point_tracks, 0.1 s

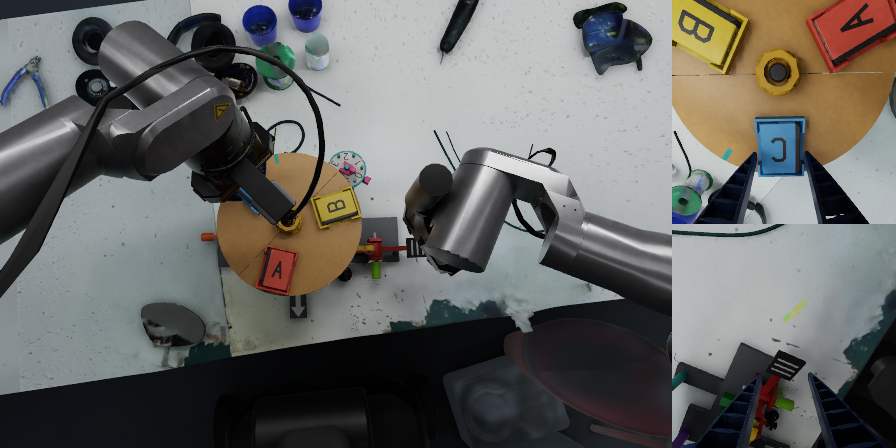R 140 35 767, -1 17 99, 53 84 -14, 47. L -132 -61 704, 11 26 96, -68 73 -12, 47. Camera 859, 0 -17 -99
0: (437.9, 234.3, 0.649)
1: (410.0, 228.1, 0.771)
2: (432.4, 262.4, 0.762)
10: (220.5, 151.0, 0.588)
11: (232.7, 199.3, 0.700)
12: (263.7, 167.5, 0.707)

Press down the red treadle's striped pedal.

0: (438.0, 234.5, 0.649)
1: (410.2, 228.5, 0.771)
2: (432.3, 262.3, 0.762)
10: (216.7, 146.2, 0.573)
11: (230.1, 196.3, 0.684)
12: (261.6, 164.1, 0.692)
